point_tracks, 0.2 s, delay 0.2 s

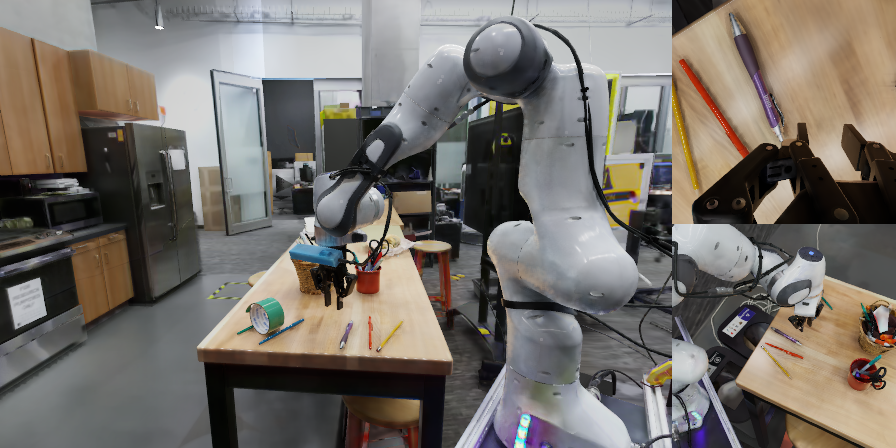R -6 210 889, 2 98 20, -82 -9 56, 32. Camera 440, -1 -98 -19
0: (332.6, 260.0, 0.865)
1: (341.9, 305.7, 0.874)
2: (325.8, 301.2, 0.904)

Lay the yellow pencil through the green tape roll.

0: (358.0, 260.0, 0.862)
1: (368.0, 306.2, 0.869)
2: (348.5, 301.1, 0.901)
